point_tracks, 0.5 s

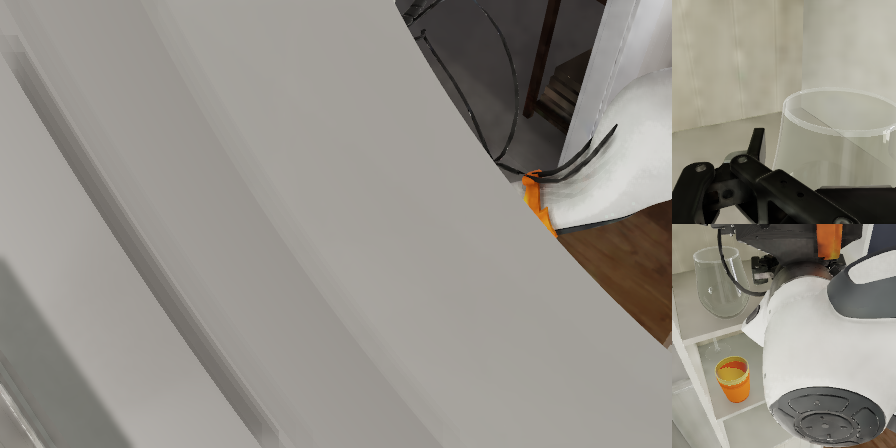R -64 -224 968, -20 -72 66, 98 -15 12, 88. Camera 931, 0 -63 -77
0: (299.0, 96.9, 0.889)
1: (236.2, 39.1, 0.962)
2: (326.9, 27.6, 0.975)

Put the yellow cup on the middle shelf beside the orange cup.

0: (303.6, 91.1, 0.880)
1: (239.6, 32.7, 0.952)
2: (331.4, 21.3, 0.966)
